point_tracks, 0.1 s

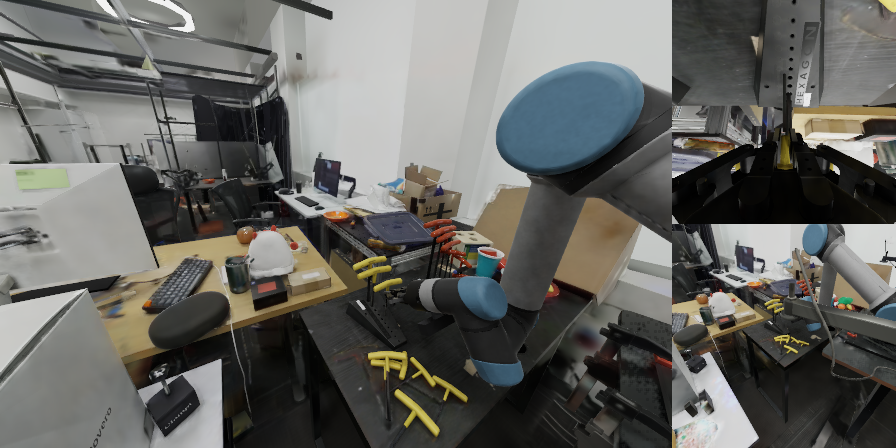R 169 214 644, -38 28 88, -89 16 -43, 9. Camera 568, 1 -93 -36
0: (420.3, 295.1, 0.538)
1: (395.0, 292.9, 0.650)
2: (387.7, 295.8, 0.637)

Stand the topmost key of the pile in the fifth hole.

0: (420.2, 295.6, 0.539)
1: (394.0, 293.8, 0.650)
2: (388.9, 295.8, 0.641)
